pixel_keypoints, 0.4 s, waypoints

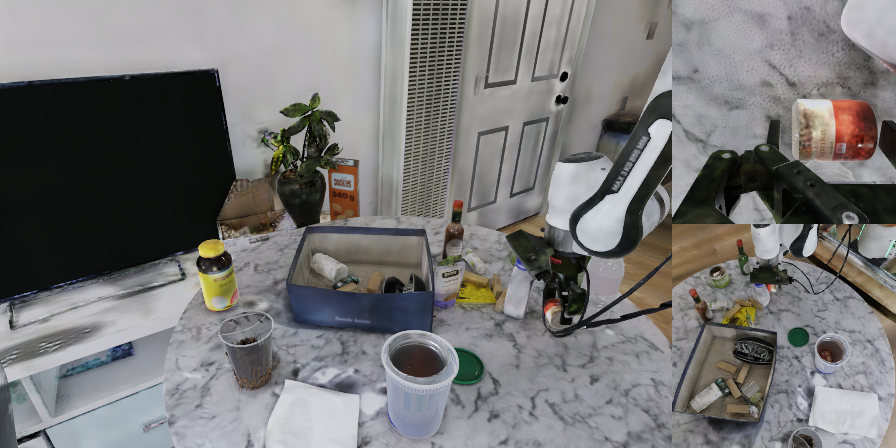R 478 187 863, 12 89 44, 5 -44 89, 74. Camera 595, -2 -89 -45

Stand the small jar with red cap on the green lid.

R727560501730654498709608505
